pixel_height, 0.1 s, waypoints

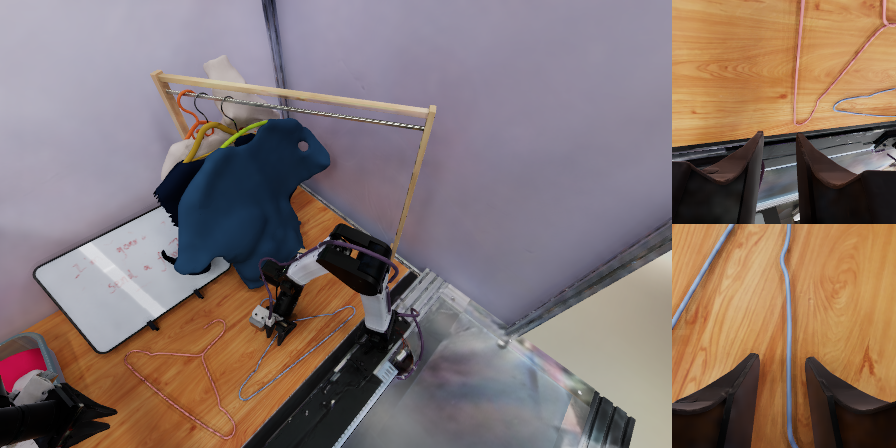R -179 807 233, -41 54 -74, -88 -2 48, 36. L -491 697 38, 23 94 25, 44 -33 84, 23. Camera 834, 0 77 63, 100 0 0

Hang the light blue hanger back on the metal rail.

R276334048495498498501 L105418136500501500501
